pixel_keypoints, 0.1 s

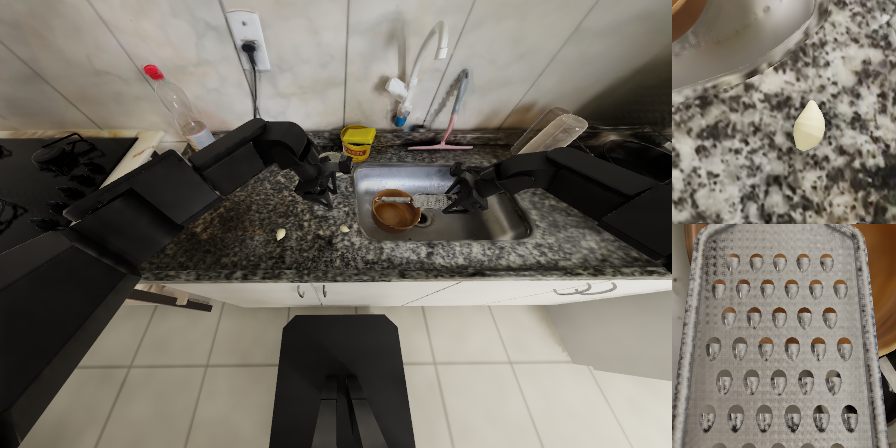R 336 -63 569, -48 33 81, 32 -80 51, 61. L -13 -67 490, 48 54 69, -25 84 -48, 44. Base. Camera 520, 0 -50 -87

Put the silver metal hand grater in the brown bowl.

R653442543610477558610463520 L468408498491477495498445502 B500500500
